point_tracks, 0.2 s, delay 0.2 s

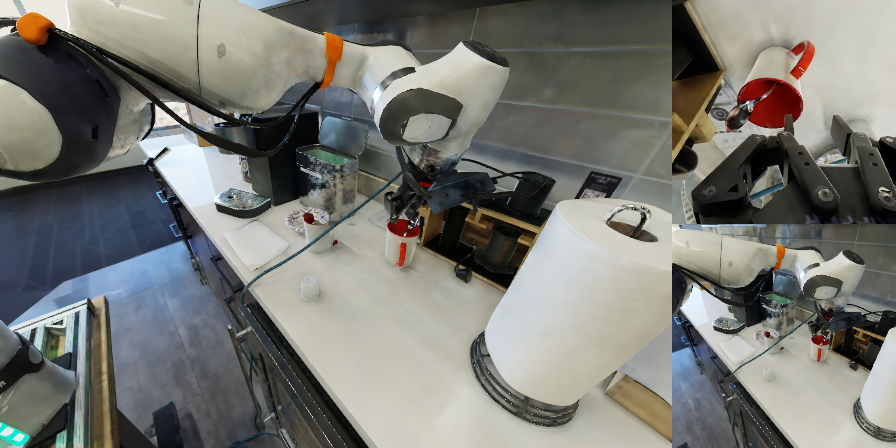R 156 -19 599, -11 58 80, -90 29 -33, 42. Camera 487, 1 -84 -54
0: (420.6, 179.3, 0.502)
1: (411.9, 212.3, 0.609)
2: (390.6, 219.7, 0.588)

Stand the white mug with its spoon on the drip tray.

0: (422.3, 181.4, 0.505)
1: (411.8, 212.4, 0.615)
2: (390.8, 219.6, 0.594)
